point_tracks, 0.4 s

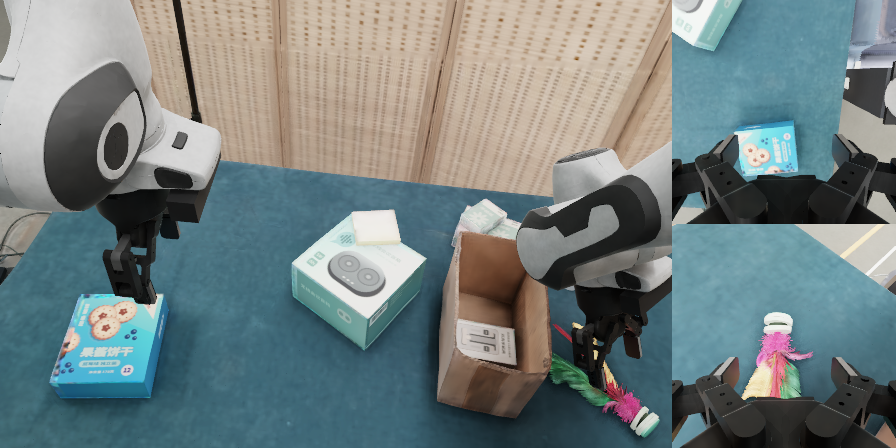R 414 213 809, 28 92 27, -80 38 -46, 85. L -200 45 620, -3 66 75, -9 74 -66, 85. Camera 803, 3 -69 -73
0: (604.8, 296.1, 0.776)
1: (636.1, 350.9, 0.833)
2: (595.8, 386.5, 0.784)
10: (133.0, 188.7, 0.530)
11: (144.1, 303.0, 0.585)
12: (172.1, 229.2, 0.655)

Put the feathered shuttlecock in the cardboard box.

0: (602.8, 296.7, 0.792)
1: (640.8, 350.7, 0.841)
2: (597.8, 385.9, 0.798)
